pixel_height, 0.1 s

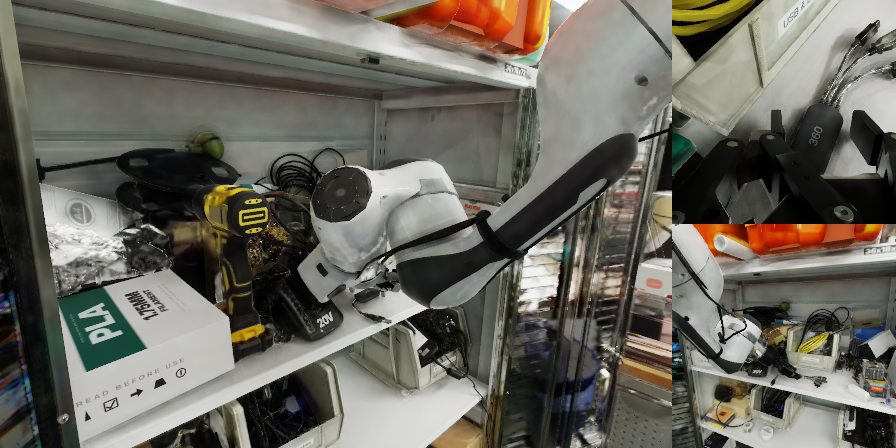R 63 271 676, 17 62 76, 97 4 -25, 53. Camera 287, 0 21 98, 100 -1 0

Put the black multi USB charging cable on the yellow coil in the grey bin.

R368290016501501501499
